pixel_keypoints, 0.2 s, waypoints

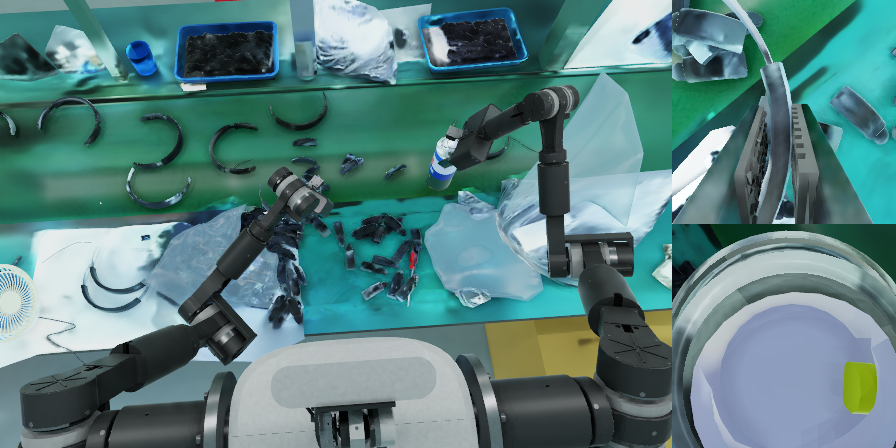R 281 -178 1185, -38 18 91, 43 -84 34, 66. L -59 -61 1264, 20 11 97, 82 52 -23, 11. Camera 1251, 0 -38 -92

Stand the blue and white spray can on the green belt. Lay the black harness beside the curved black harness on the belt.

R641349514605385519620357512 L456427518470441519463437516
